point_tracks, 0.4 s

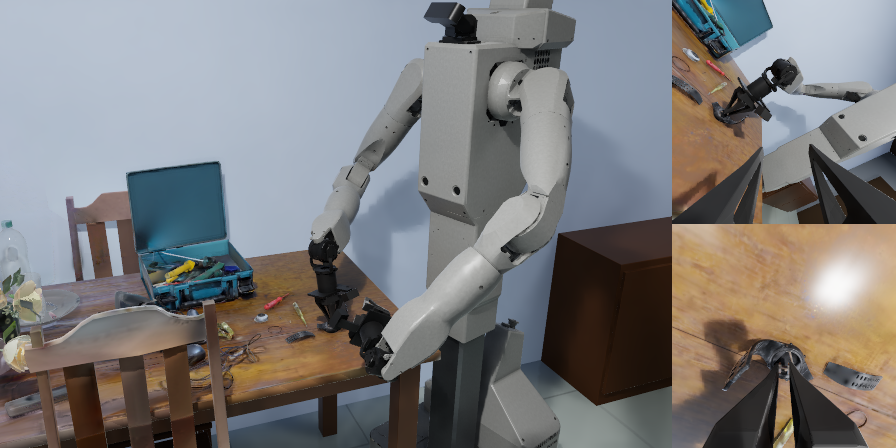R -12 275 1751, 13 97 22, -70 25 -67, 13. L 70 214 1506, -16 -45 88, 46 -82 -33, 52. Base. Head -23 60. Camera 894, 0 -94 -34
0: (326.5, 279.7, 1.724)
1: (336.0, 316.8, 1.762)
2: (328.0, 320.8, 1.740)
10: (374.3, 339.1, 1.400)
11: (371.0, 298.2, 1.494)
12: (357.1, 320.6, 1.518)
base: (0.000, 0.000, 0.000)
head: (-0.410, 1.046)

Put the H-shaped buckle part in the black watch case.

0: (326.6, 280.8, 1.726)
1: (335.2, 318.2, 1.761)
2: (328.9, 321.4, 1.744)
10: (374.3, 339.2, 1.401)
11: (371.1, 298.0, 1.494)
12: (356.9, 320.9, 1.518)
head: (-0.409, 1.044)
